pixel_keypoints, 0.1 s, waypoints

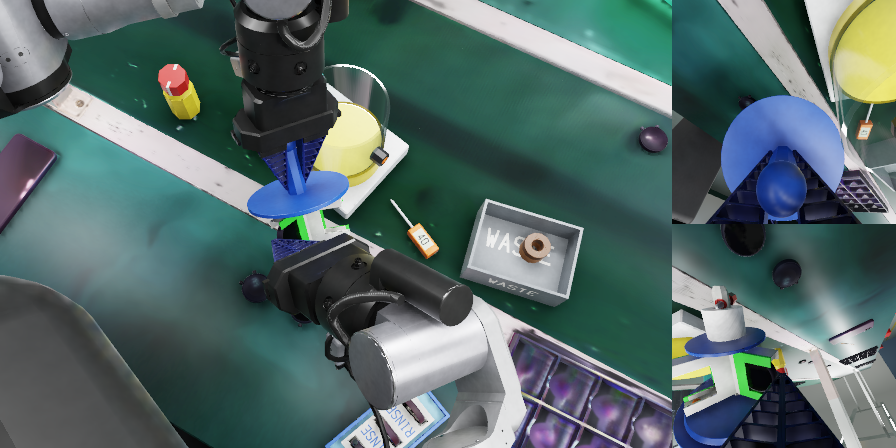R -70 27 757, -50 -22 84, -84 37 -41, 2. L -53 -57 777, -1 65 76, 88 -36 31, 22. Camera 869, 0 -32 -95

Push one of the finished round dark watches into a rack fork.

R497616468456546469437559467 L448316497462428493448435502
